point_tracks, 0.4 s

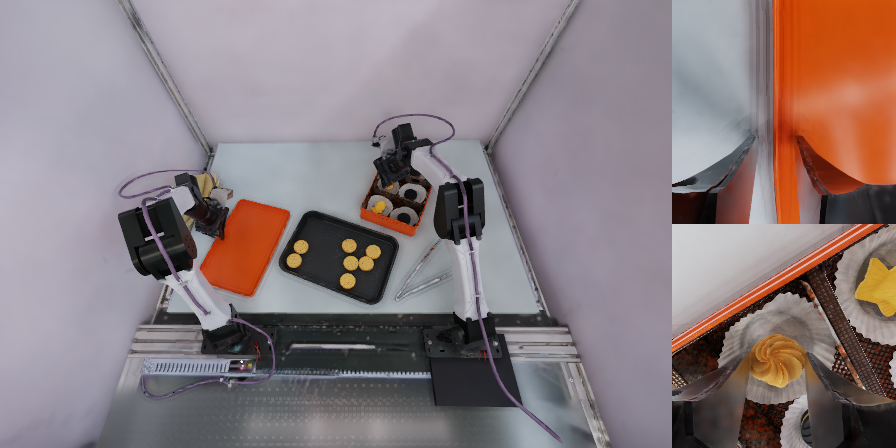R 191 -154 1035, -25 11 96, 82 -51 27, 39. L -400 36 966, 11 29 95, 95 24 -18, 27. Camera 857, -3 -51 -86
0: (404.4, 172.4, 0.920)
1: (382.2, 185.6, 1.027)
2: (394.7, 178.0, 1.043)
10: (197.9, 224.6, 0.852)
11: (224.2, 236.4, 0.962)
12: (211.9, 233.0, 0.971)

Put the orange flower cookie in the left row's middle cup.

0: (404.0, 173.6, 0.923)
1: (380.8, 187.7, 1.029)
2: (395.9, 178.5, 1.048)
10: (198.0, 224.6, 0.852)
11: (220.7, 235.4, 0.965)
12: (215.5, 233.9, 0.968)
